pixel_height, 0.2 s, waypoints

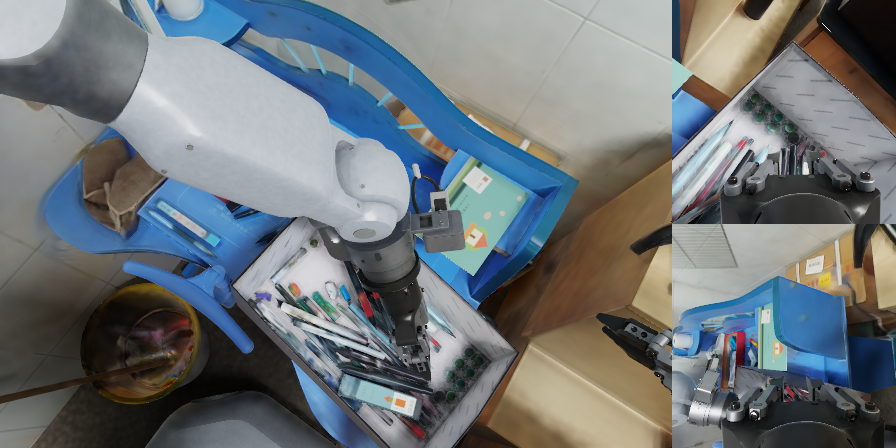R 290 525 65, -45 68 58, 55 72 -42, 26. L 127 696 33, 33 76 -56, -12 -56 -82, 28. Camera 780, 1 95 32, 100 -1 0

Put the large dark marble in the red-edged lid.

R611327255500500500501 L428368083500501500501
